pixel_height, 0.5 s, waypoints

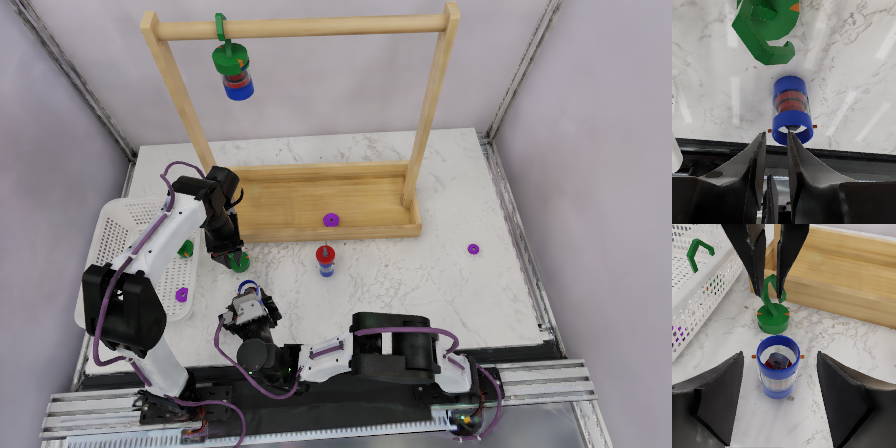R -210 838 295, -36 6 93, 93 -3 37, 60. L -256 838 386, 0 100 3, 97 -1 24, 16. Camera 965, -1 87 50, 100 1 0

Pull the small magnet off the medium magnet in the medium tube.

R248297127500500500499 L236270132511591490500
